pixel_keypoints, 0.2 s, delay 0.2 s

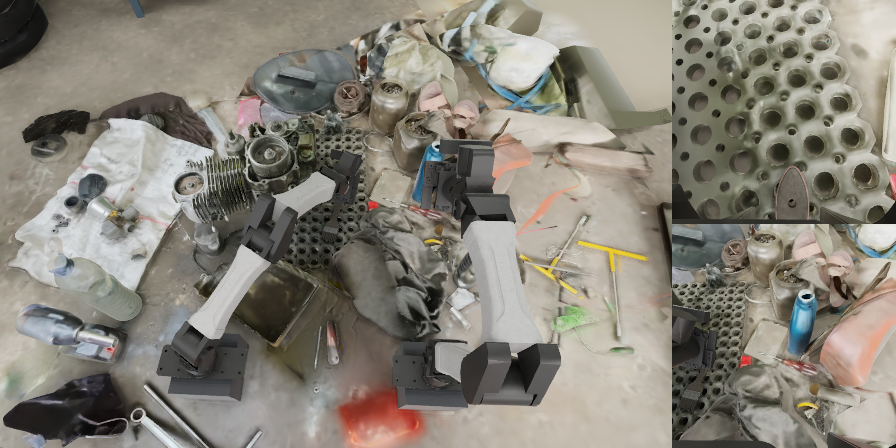R 240 -56 856, 2 -31 95, 100 3 -1, 73. L 8 -80 1234, 6 -9 99, 97 22 -4, 54. Camera 1073, 1 -49 -87

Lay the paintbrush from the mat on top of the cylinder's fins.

R621486500 L500470515512471513493464513
